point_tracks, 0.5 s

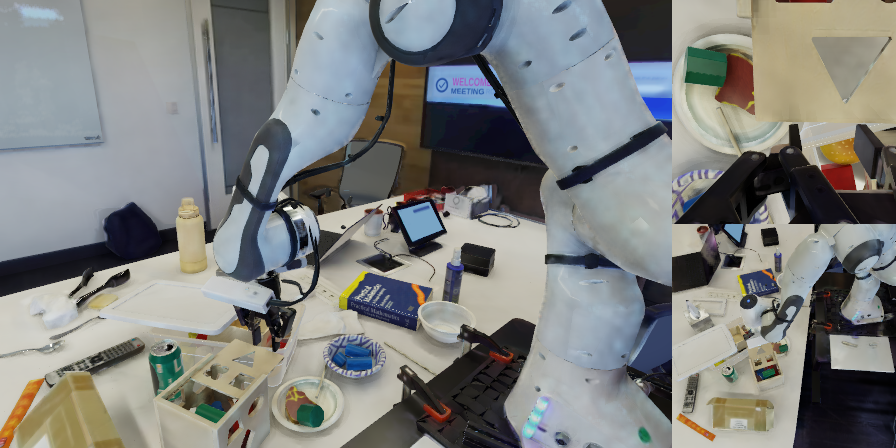R -145 247 812, 0 94 33, -91 -14 40, 44. Camera 651, 3 -94 -34
0: (262.7, 291.5, 0.772)
1: (279.3, 346.7, 0.800)
2: (253.8, 338.7, 0.825)

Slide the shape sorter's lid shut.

0: (246.5, 303.0, 0.739)
1: (262.7, 360.3, 0.767)
2: (236.5, 350.9, 0.792)
